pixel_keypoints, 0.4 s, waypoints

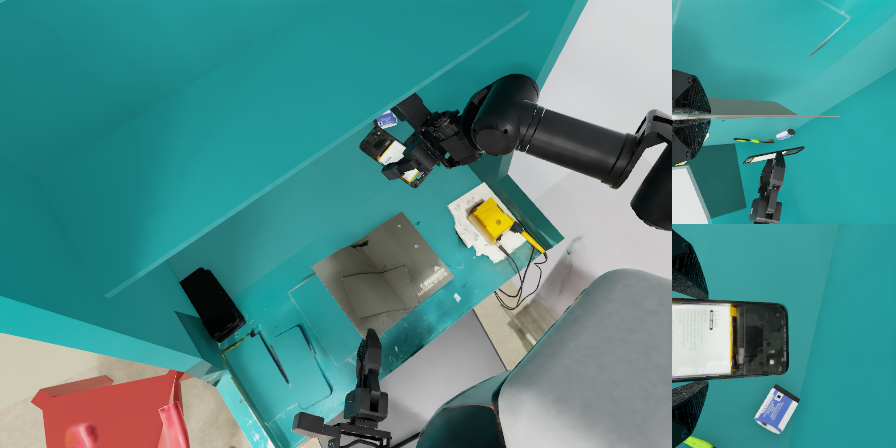R 134 -152 1071, -33 -2 94, 63 -75 21, 72. L 69 221 952, 10 -83 55, 35 -49 -80, 2. Camera 1083, 0 -27 -96

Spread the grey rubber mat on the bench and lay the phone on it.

R586389500550417502568383498 L516767534522677535519680530
